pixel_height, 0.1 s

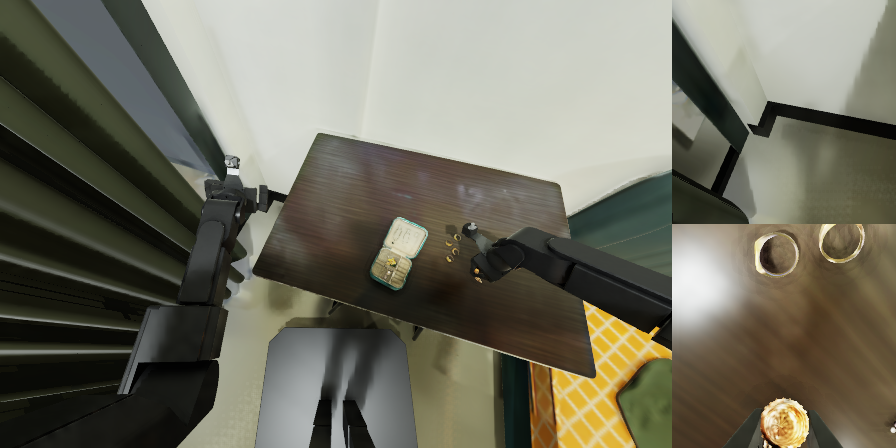R 389 592 185, 0 100 0, 86 0 50, 19. L -247 511 393, -10 55 83, 99 17 1, 99. Base. Camera 643, 2 88 48, 100 -2 0

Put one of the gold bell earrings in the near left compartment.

R475268072501522495497 B500500500
